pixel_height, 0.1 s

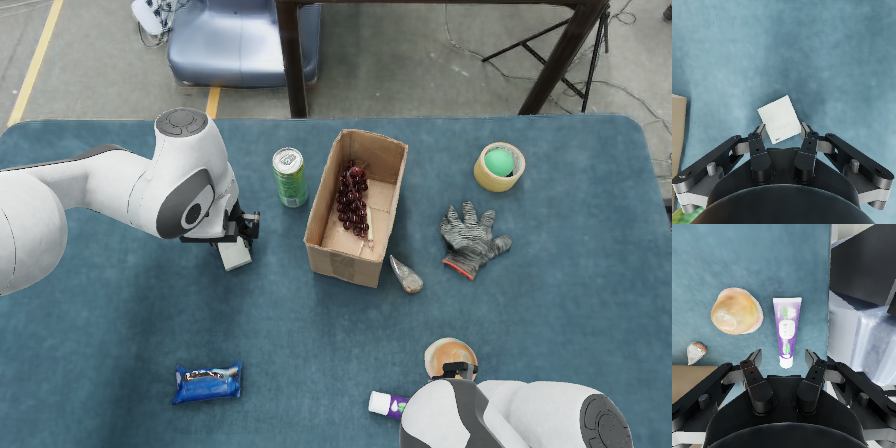R 156 782 15, -30 95 8, -22 1 -97, 68. L -201 848 321, 2 99 -16, -100 2 0, 52. Camera 871, 0 92 39, 100 0 0

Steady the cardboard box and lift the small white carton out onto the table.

R434412085499500499499 L231241023500500500463
